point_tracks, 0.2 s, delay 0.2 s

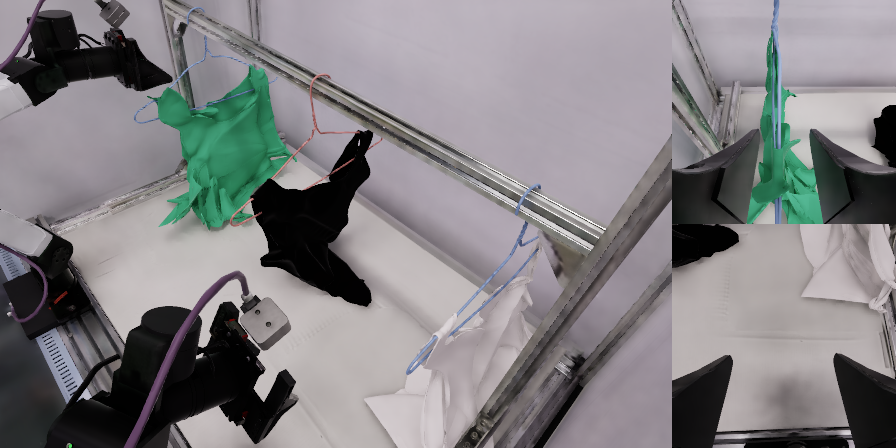R -88 205 590, 64 -4 77, 65 56 -52, 88. L -380 -330 935, 76 -34 55, 65 51 -57, 45. Camera 820, 4 -73 -68
0: (193.7, 405.3, 0.498)
1: (250.1, 345.9, 0.618)
2: (295.8, 404.2, 0.562)
10: (102.5, 80.8, 0.869)
11: (167.3, 76.6, 0.917)
12: (154.9, 67.4, 0.954)

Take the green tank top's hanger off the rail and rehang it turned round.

0: (193.7, 405.2, 0.498)
1: (250.1, 345.9, 0.618)
2: (295.8, 404.2, 0.562)
10: (134.3, 80.0, 0.910)
11: (193.8, 72.3, 0.957)
12: (179.9, 62.8, 0.990)
